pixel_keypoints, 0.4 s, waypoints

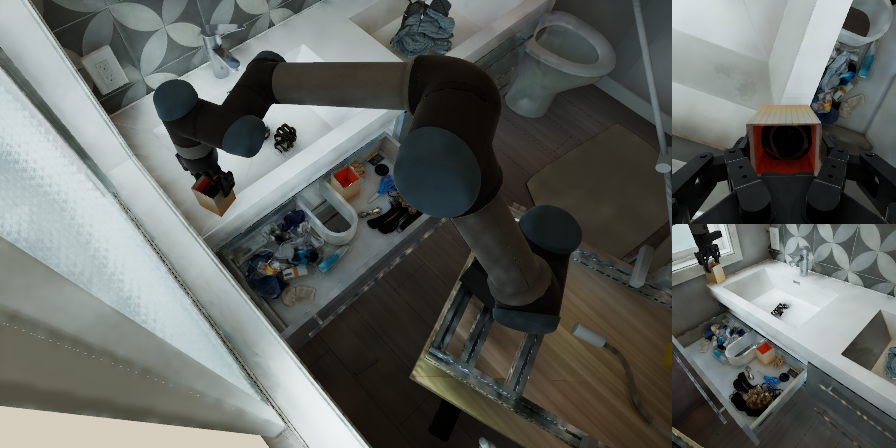R -290 -91 1013, -2 45 89, 87 44 -20, 62. Camera 983, 2 -45 -89

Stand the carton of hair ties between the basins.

R383316581383357572404376573
